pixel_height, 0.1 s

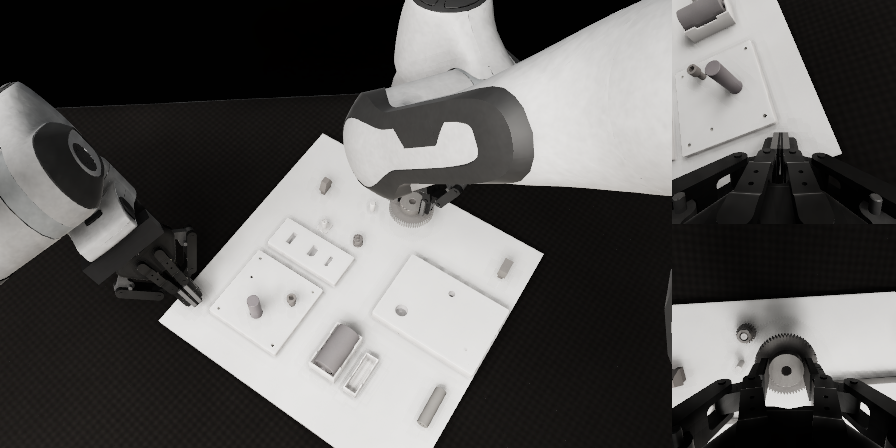R 108 696 445, 1 100 -3, 79 -3 -61, 31. L -194 741 321, 47 84 -27, -77 24 -59, 1. Camera 771, 0 87 50, 100 0 0

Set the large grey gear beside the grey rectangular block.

R443212072503498502469 L191295019501501500499
